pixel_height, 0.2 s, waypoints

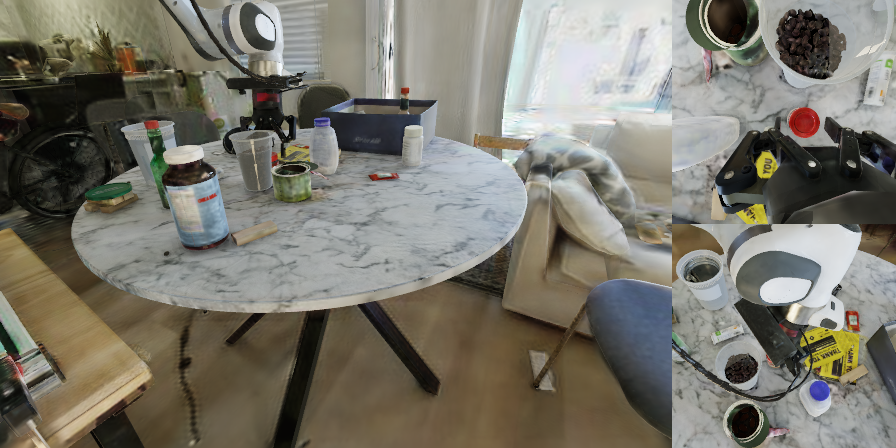R -181 237 828, -4 95 -31, -99 1 14, 70. Camera 284, -2 47 88, 100 4 0

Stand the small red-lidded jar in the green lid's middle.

R269159042499498501499
